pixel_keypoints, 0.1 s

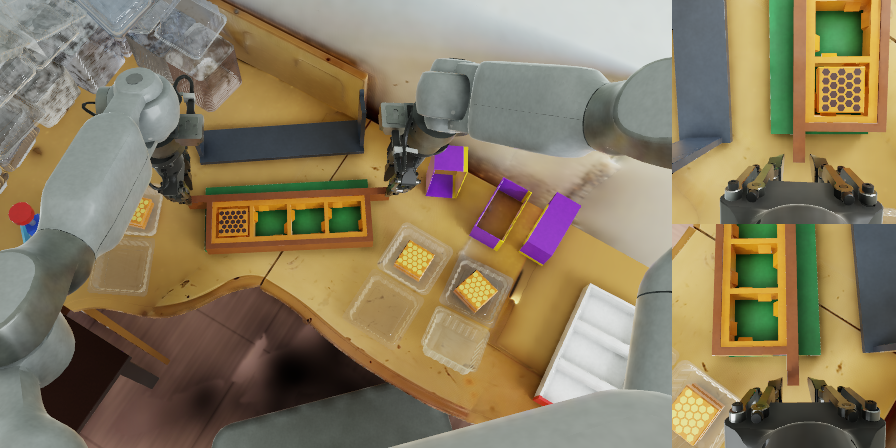R 93 -68 1130, -21 36 91, -5 -93 36, 31. L -263 -52 1124, 3 36 93, 5 93 -37, 30. Camera 1083, 0 -37 -93

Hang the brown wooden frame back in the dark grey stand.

R569404513550467512547434510 L338419514357480513358447511
